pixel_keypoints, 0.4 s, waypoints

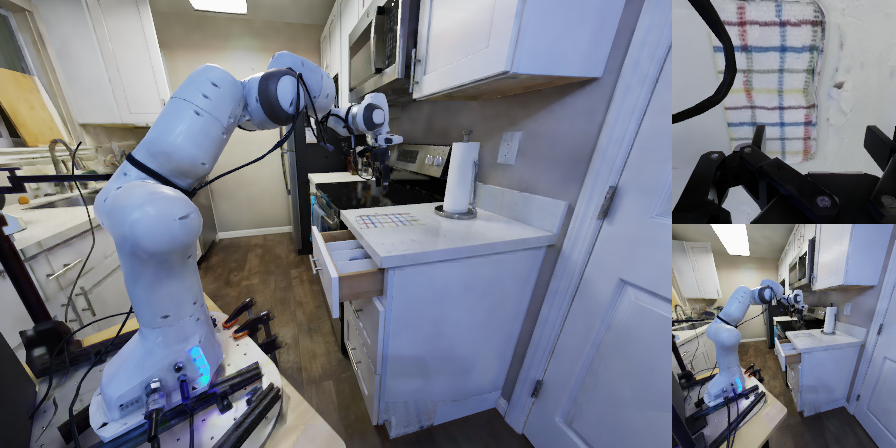R 187 -142 969, 13 93 36, -11 -34 93, 88. Camera 324, -2 -94 -34

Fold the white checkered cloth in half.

R543404499549453499542445499
